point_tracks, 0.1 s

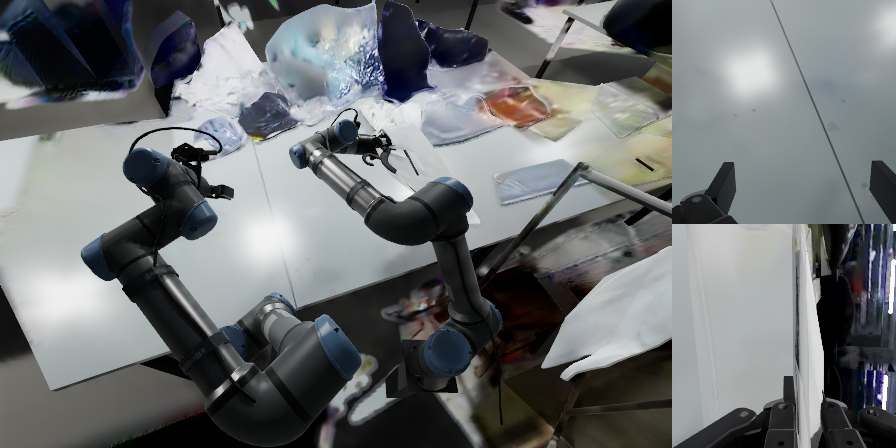R 223 -302 1133, 92 -6 39, 28 -60 -75, 11. L -357 -79 858, 2 9 100, 100 -1 -2, 88. Camera 1087, -1 -57 -82
0: (366.3, 144.9, 1.086)
1: (391.7, 149.4, 1.144)
2: (395.1, 143.1, 1.121)
10: (194.0, 188.3, 0.738)
11: (232.8, 197.0, 0.856)
12: (196.5, 197.3, 0.859)

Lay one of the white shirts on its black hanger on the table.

0: (353.4, 160.3, 1.133)
1: (379.0, 162.9, 1.188)
2: (381.0, 159.1, 1.173)
